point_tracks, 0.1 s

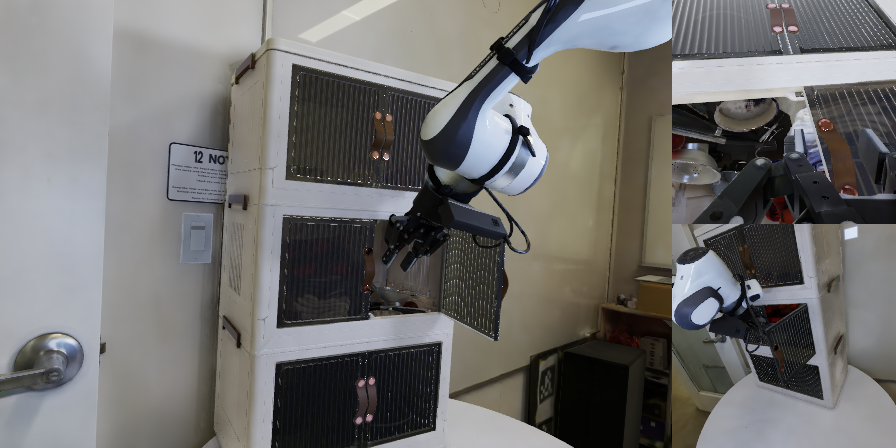R 114 73 777, -44 80 42, -84 -18 -52, 44. Camera 529, 6 -100 -3
0: (430.4, 211.4, 0.726)
1: (409.0, 265.0, 0.793)
2: (383.4, 260.5, 0.760)

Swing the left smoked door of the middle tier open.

0: (415.3, 219.1, 0.731)
1: (394.8, 271.7, 0.798)
2: (368.0, 266.0, 0.767)
